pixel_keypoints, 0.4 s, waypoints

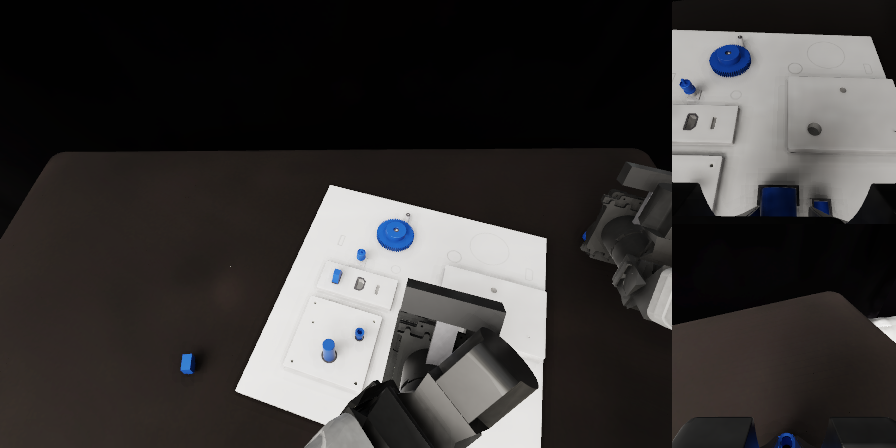R 425 18 653, 31 -39 86, 94 28 -21, 13. L 113 182 509, 25 -18 95, 95 23 -21, 42. Camera 559, -1 -59 -80

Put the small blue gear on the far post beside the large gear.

R788555466758497467771502471 L586800488618718488565694491
